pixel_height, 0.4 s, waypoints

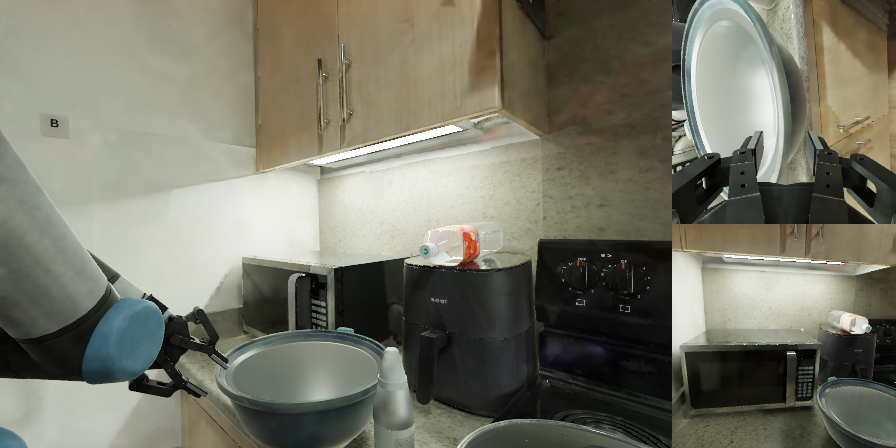R -204 227 507, 60 71 37, -59 70 -40, 38. Camera 381, 0 0 100, 100 2 0

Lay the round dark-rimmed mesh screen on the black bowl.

R178352197500500500547
